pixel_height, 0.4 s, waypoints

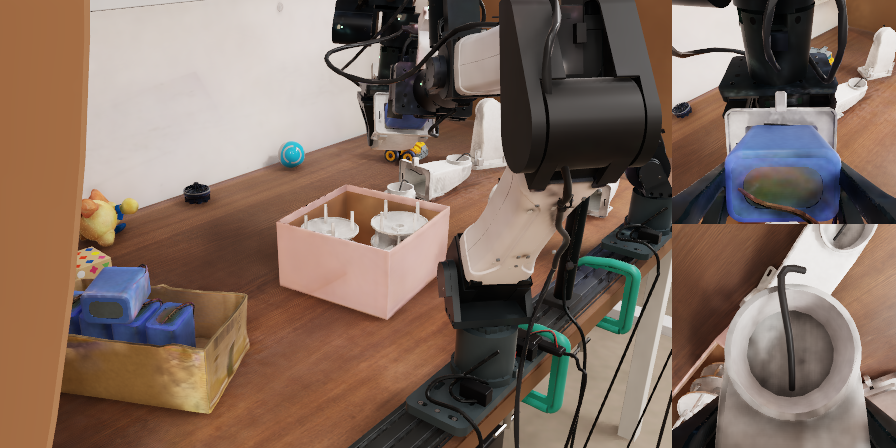R 84 307 1044, -7 100 -4, 99 8 14, 62. L 108 220 941, -17 34 92, 99 10 14, 57. Camera 480, 0 40 92, 100 1 0

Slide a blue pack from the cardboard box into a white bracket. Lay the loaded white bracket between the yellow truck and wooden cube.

R391139175500500500459 L411108245501500500458
